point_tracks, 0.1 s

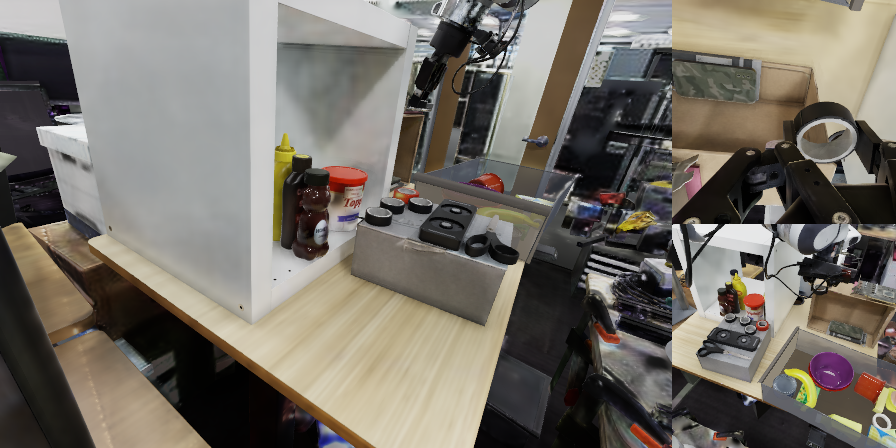R 198 -297 786, -37 77 51, -48 32 -82, 46. Camera 313, 10 -91 -40
0: (444.9, 49.3, 0.725)
1: (421.4, 101.2, 0.814)
2: (414.0, 101.4, 0.759)

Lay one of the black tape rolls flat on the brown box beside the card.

0: (425.7, 50.0, 0.760)
1: (404.2, 100.5, 0.831)
2: (401.0, 100.4, 0.809)
